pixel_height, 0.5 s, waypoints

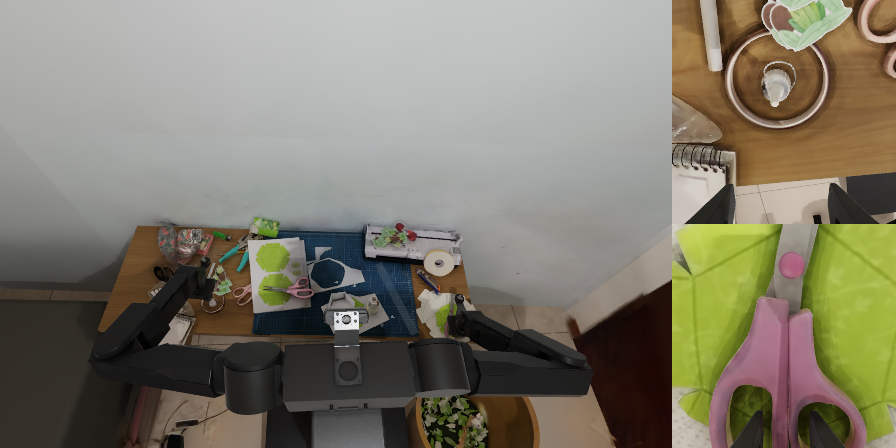R 461 1330 465, 1 99 14, 100 -1 1, 23. L -436 1237 544, 0 100 1, 99 0 -13, 46. Camera 1354, 2 82 57, 100 -2 0

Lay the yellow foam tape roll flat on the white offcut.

R457330029500500501501 L204297116500500500501
